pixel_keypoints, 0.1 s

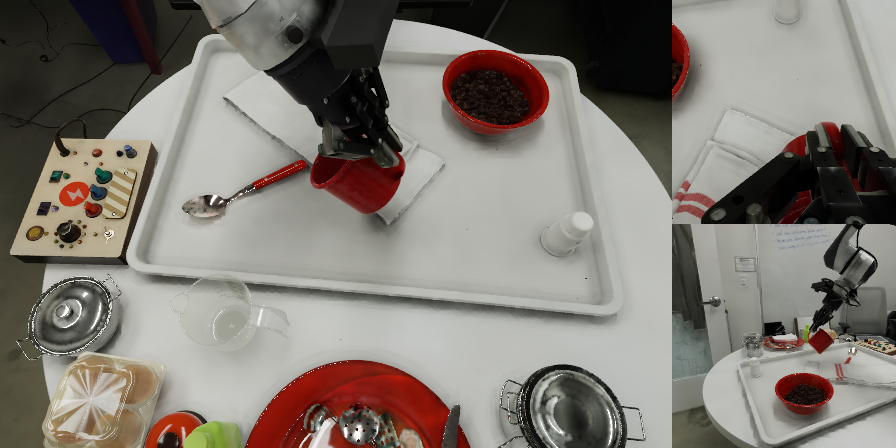R 58 -82 479, 59 50 63, -28 86 -42, 12. Camera 557, 0 -45 -89

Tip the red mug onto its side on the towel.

R451250628542323546539342556
